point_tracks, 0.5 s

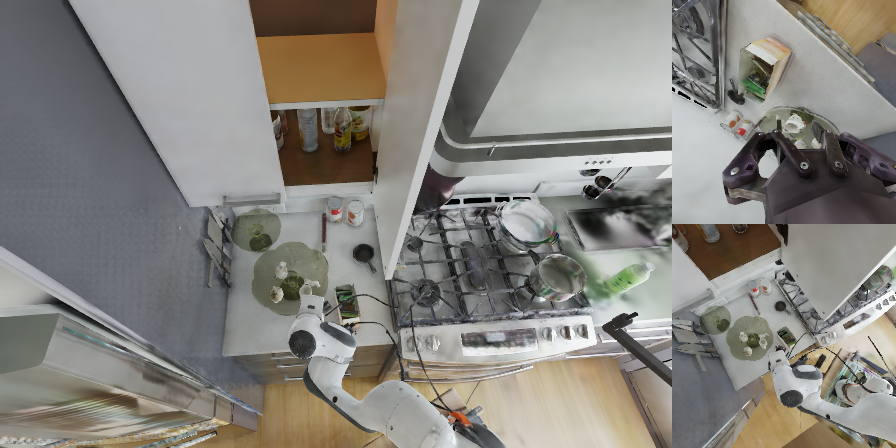R -71 293 1229, 3 -2 100, -80 60 4, 54. Camera 1407, 0 -54 -84
0: (311.6, 319.4, 1.109)
1: (323.8, 303.2, 1.228)
2: (306.6, 315.8, 1.231)

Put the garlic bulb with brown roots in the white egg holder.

0: (290.6, 315.5, 1.130)
1: (305.6, 298.9, 1.249)
2: (282.8, 309.0, 1.250)
